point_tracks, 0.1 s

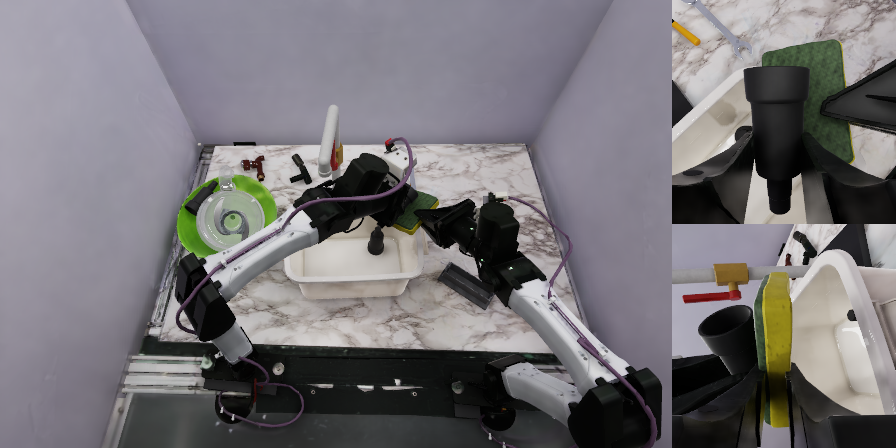R 198 -20 843, -44 -54 72, 31 66 68, 13. L 133 -45 831, 67 -23 70, 69 54 -48, 37. Camera 974, -3 -53 -85
0: (458.4, 245.9, 0.757)
1: (421.8, 210.1, 0.832)
2: (423.9, 219.9, 0.854)
10: (361.8, 215.0, 0.747)
11: (405.0, 210.4, 0.818)
12: (385.6, 197.4, 0.845)

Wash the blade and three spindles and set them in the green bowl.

0: (462.2, 238.7, 0.759)
1: (426.4, 203.6, 0.834)
2: (427.5, 209.4, 0.849)
10: (361.3, 214.7, 0.747)
11: (398.0, 206.1, 0.827)
12: (391.2, 201.5, 0.837)
